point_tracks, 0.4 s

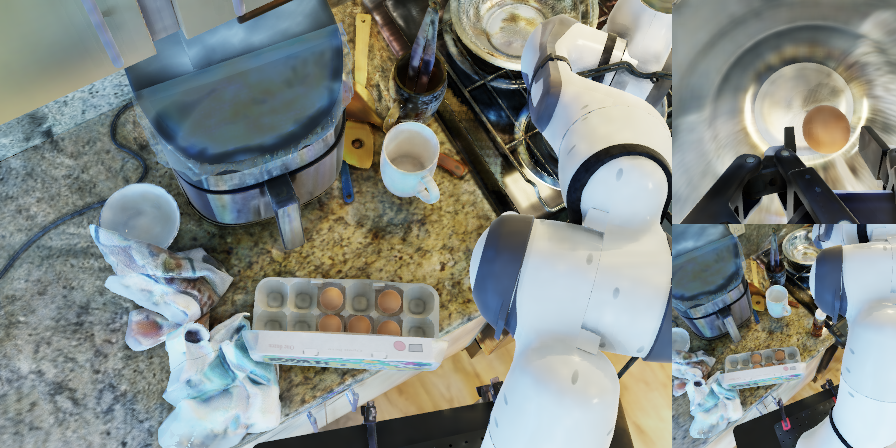R 399 -171 1342, 0 32 95, -93 -34 12, 50. Camera 1284, 0 -32 -95
0: (607.4, 81.6, 1.229)
1: (605.4, 124.8, 1.338)
2: (563.5, 110.7, 1.346)

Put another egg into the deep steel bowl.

0: (613.8, 71.8, 1.203)
1: (611.3, 116.8, 1.312)
2: (568.5, 102.3, 1.320)
